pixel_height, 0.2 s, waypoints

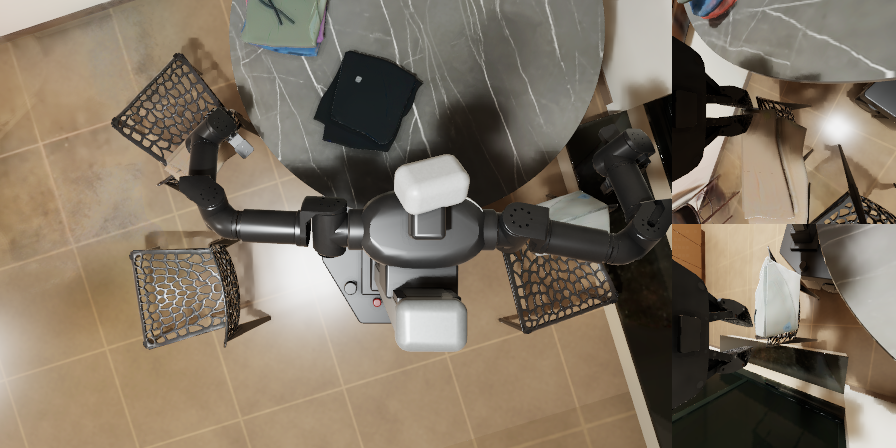R 840 1885 79, 21 92 -34, 91 -6 40, 37. L -423 1974 317, -17 96 20, -74 1 -67, 10. Camera 2004, -2 100 -2, 100 2 0

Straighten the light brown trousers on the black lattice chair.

R615190118500500500501 L224124032510498512490
